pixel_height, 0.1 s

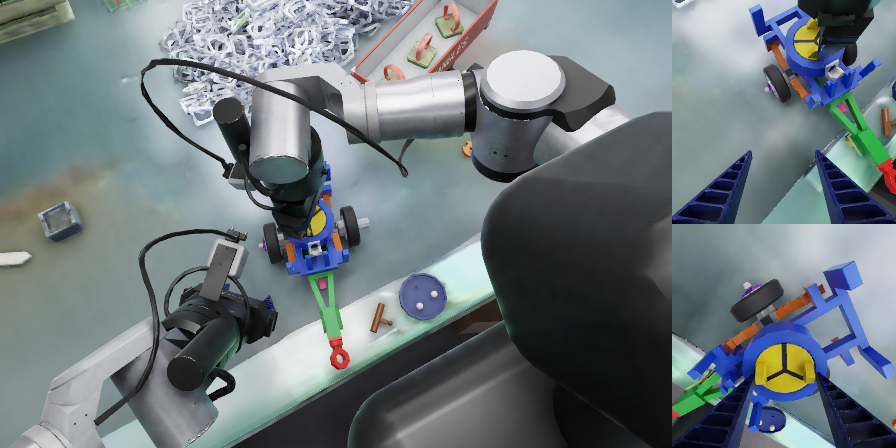R -45 795 313, 0 100 -1, 29 1 96, 63. L -135 765 177, 16 82 55, 96 0 -28, 65. Camera 918, 0 94 35, 100 0 0

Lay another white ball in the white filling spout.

R309212147500500500496 L247293153500500500501
